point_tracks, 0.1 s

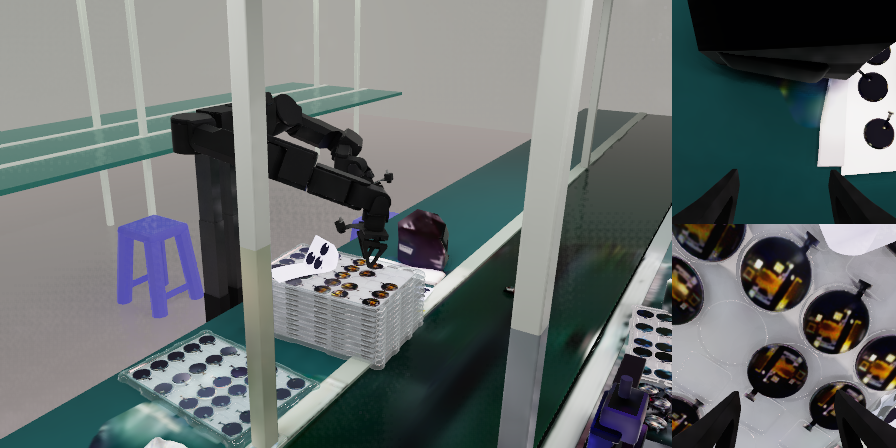R 88 96 1663, -14 94 32, -13 -33 93, 57. L 153 -52 2165, 47 88 9, -40 31 -86, 56. Camera 861, 0 -94 -34
0: (375.3, 217.6, 1.625)
1: (371.0, 264.7, 1.627)
2: (365.9, 253.8, 1.699)
10: (363.5, 179.5, 2.154)
11: (375.4, 212.6, 2.133)
12: (382.7, 206.5, 2.198)

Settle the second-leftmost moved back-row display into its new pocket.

0: (372.7, 218.0, 1.617)
1: (368.6, 265.3, 1.620)
2: (364.1, 254.3, 1.691)
10: (363.5, 179.5, 2.154)
11: (375.4, 212.6, 2.132)
12: (382.8, 206.4, 2.198)
